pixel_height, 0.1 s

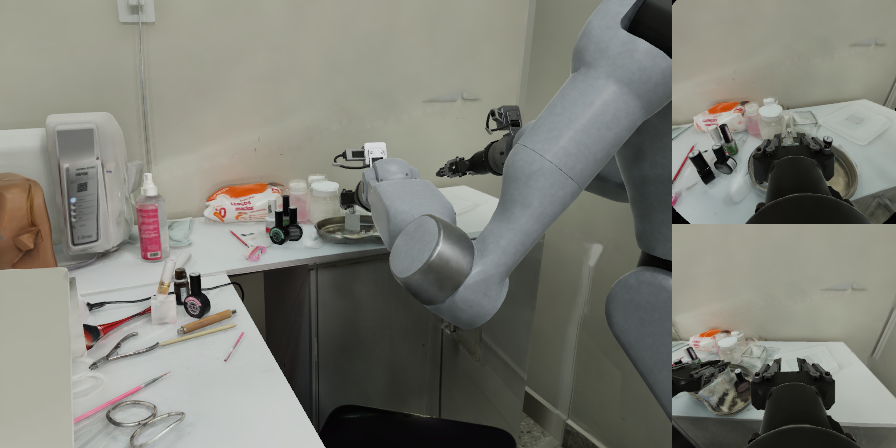R 244 309 1258, -40 37 84, 90 0 43, 34. L 38 372 1235, -18 38 91, 98 -1 20, 34. Camera 438, 0 32 95, 100 0 0

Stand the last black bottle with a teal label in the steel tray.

R445173130500500500501 L352197082500500500501
